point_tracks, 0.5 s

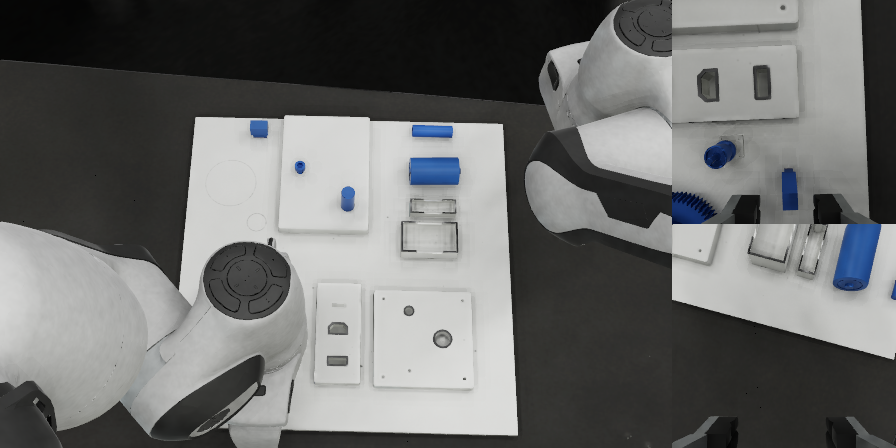R 263 -55 1022, 0 39 92, -23 -90 37, 49. L -72 151 992, 0 38 93, -6 92 -38, 29. Camera 1021, 0 -38 -92
0: (602.8, 121.3, 0.911)
1: (583.9, 201.8, 1.009)
2: (563.3, 147.3, 1.035)
10: (261.6, 334.4, 0.881)
11: (267.4, 386.9, 0.982)
12: (271.4, 342.2, 1.001)

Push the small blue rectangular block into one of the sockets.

0: (602.6, 121.2, 0.911)
1: (583.9, 202.4, 1.009)
2: (562.9, 146.7, 1.035)
10: (262.8, 340.9, 0.894)
11: (269.4, 392.6, 0.996)
12: (272.4, 347.5, 1.015)
